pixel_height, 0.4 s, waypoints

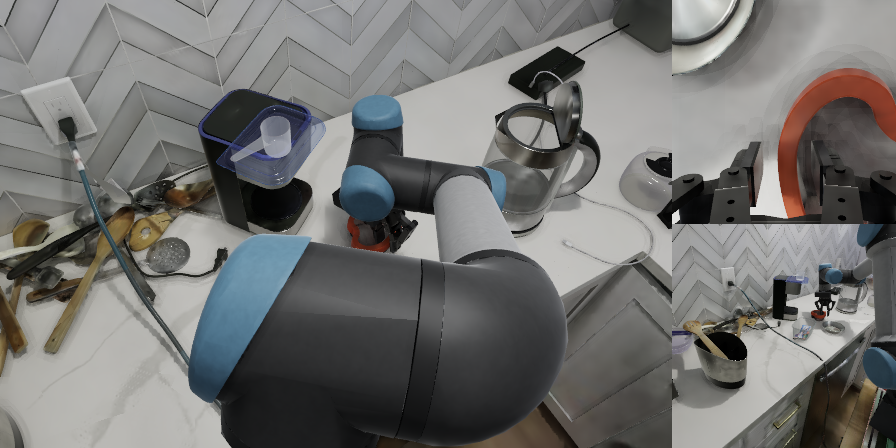R 104 774 523, 14 98 -13, -72 19 67, 30. Camera 819, 1 81 58, 100 -1 0

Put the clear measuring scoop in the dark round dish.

R385222092500500500499
